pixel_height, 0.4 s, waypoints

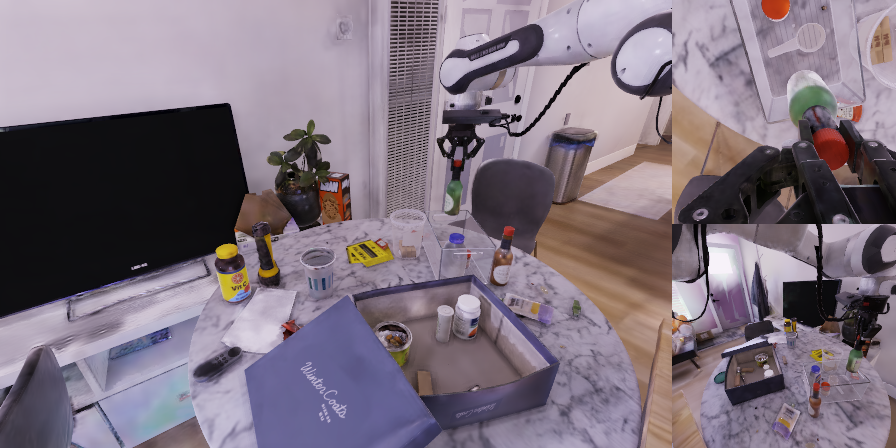R 356 307 962, 1 100 0, -96 1 27, 26. Camera 600, -2 45 89, 100 5 0

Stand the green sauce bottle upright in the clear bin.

R455191215500500501474
